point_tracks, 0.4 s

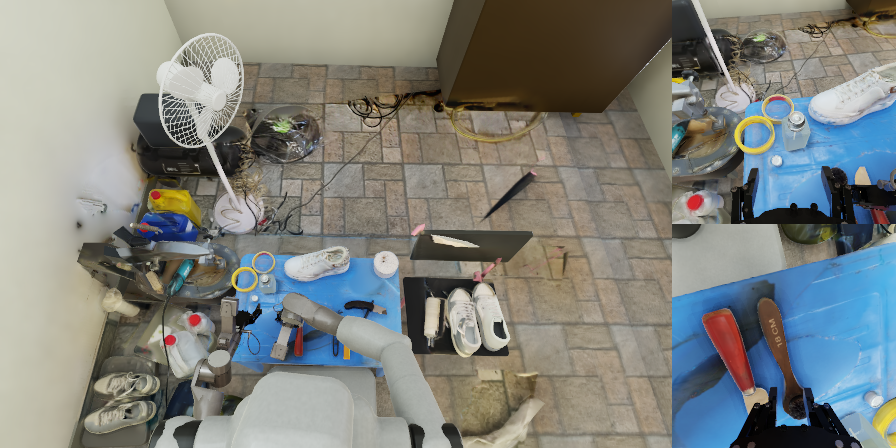R -181 364 1328, -21 42 88, -94 -34 -6, 29. L -299 274 1219, 11 -46 88, 99 12 -6, 70. Camera 1410, 1 -45 -89
0: (289.6, 317.1, 1.222)
1: (292.8, 325.7, 1.329)
2: (280.2, 321.3, 1.327)
10: (234.3, 331.4, 1.113)
11: (260.2, 307.4, 1.216)
12: (234.0, 303.8, 1.221)

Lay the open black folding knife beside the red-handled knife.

0: (291.0, 317.0, 1.221)
1: (295.2, 329.9, 1.323)
2: (280.7, 316.9, 1.332)
